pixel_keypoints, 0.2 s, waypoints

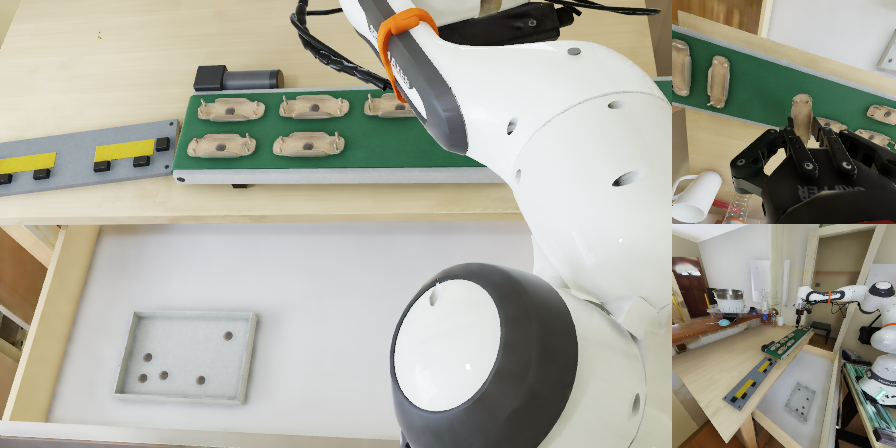R 152 -177 927, 16 48 86, -97 22 6, 32. Camera 848, -17 -49 -85

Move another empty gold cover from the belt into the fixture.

R533202519558295519534314512
